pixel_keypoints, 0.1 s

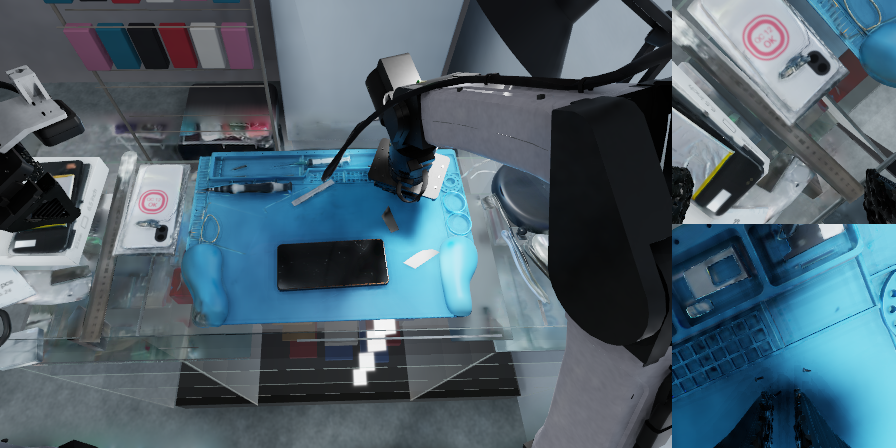R 111 -59 652, 10 23 97, 93 32 -17, 13. L -340 -37 478, 17 30 94, 73 60 -33, 86. Camera 561, 2 -48 -87

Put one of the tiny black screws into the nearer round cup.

R573407513558442511575451513
